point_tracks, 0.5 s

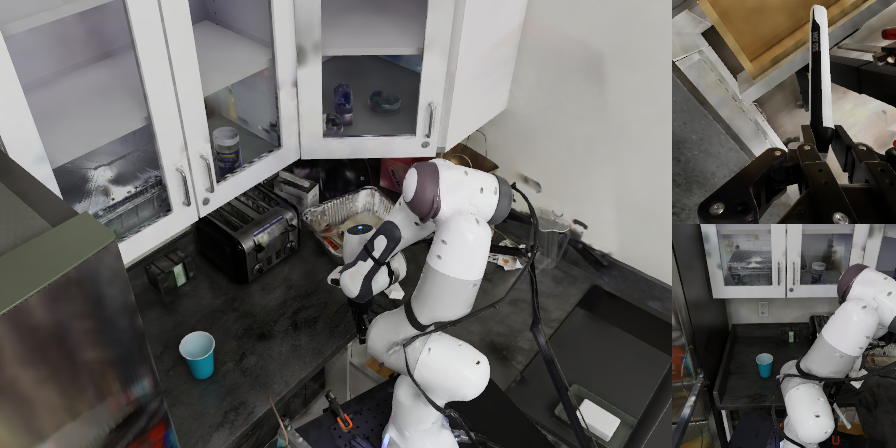R 72 314 1759, 4 88 48, 26 45 -85, 23. Camera 1519, 0 -75 -66
0: (360.9, 301.7, 1.701)
1: (359.5, 332.5, 1.777)
2: (364.0, 341.7, 1.741)

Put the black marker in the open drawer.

0: (368.8, 313.1, 1.734)
1: (367.7, 345.3, 1.800)
2: (370.2, 349.6, 1.783)
